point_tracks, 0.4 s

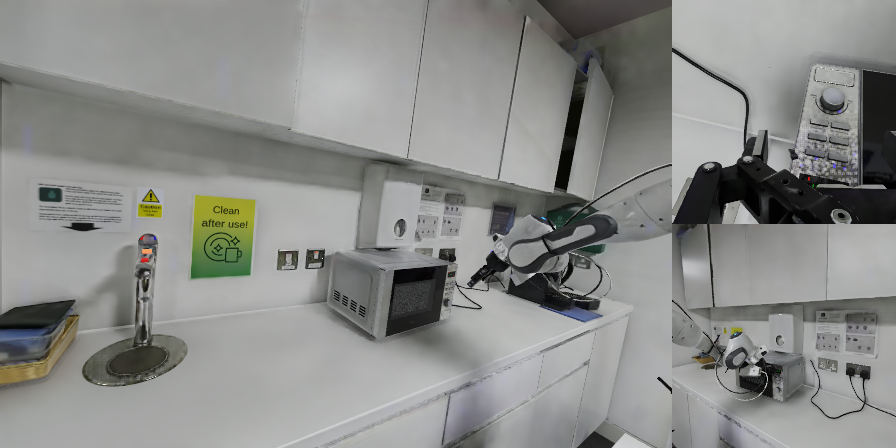R 542 229 1059, -29 71 64, -81 17 -56, 88. Camera 464, 11 -99 -9
0: (495.7, 263.6, 0.983)
1: (482.2, 278.8, 1.090)
2: (467.7, 286.8, 1.029)

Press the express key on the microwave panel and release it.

done
